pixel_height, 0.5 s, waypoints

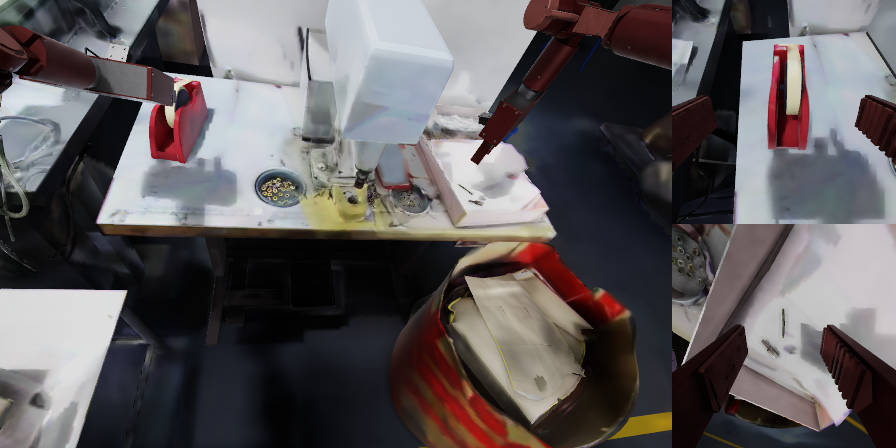R 445 448 586, -1 100 0, 68 0 73, 50. L -279 386 528, 1 65 76, 100 0 -1, 92. Base. Head -17 55. Camera 568, 15 80 58, 98 -19 0

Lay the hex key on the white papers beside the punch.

done
